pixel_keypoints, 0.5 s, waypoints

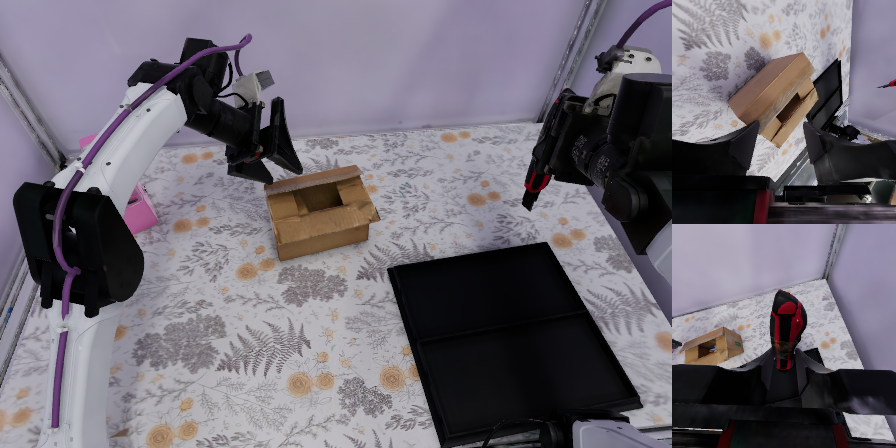R 300 -103 634, 4 -47 88, 99 15 3, 35. L -94 -92 780, 67 24 70, 74 -16 -66, 70. Camera 718, -1 -64 -77

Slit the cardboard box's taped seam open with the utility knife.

R815437398761400429778402422 L395378481469415496433413493
